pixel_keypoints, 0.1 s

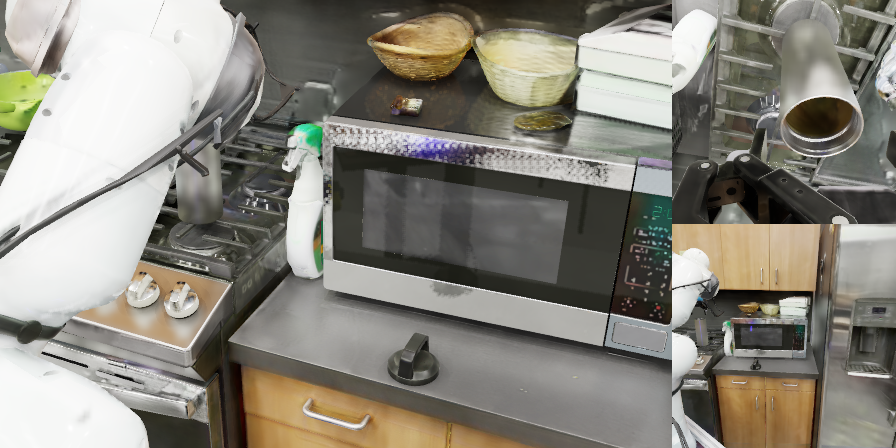R -228 -210 1334, 5 69 72, -98 -9 15, 89. Camera 780, 0 -88 -47

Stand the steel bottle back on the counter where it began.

R338196507386299506319293506
